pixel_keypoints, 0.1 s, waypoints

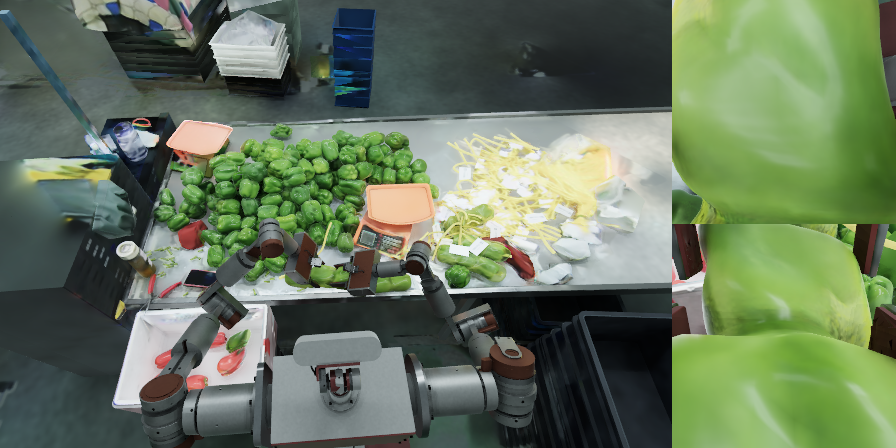R 0 182 1257, -82 18 54, 19 -81 55, 65. L -63 178 1270, 46 56 69, -16 81 -56, 84. Camera 1368, -3 -57 -82

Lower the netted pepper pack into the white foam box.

R529568492499583501501566483 L465549498480594498485555499
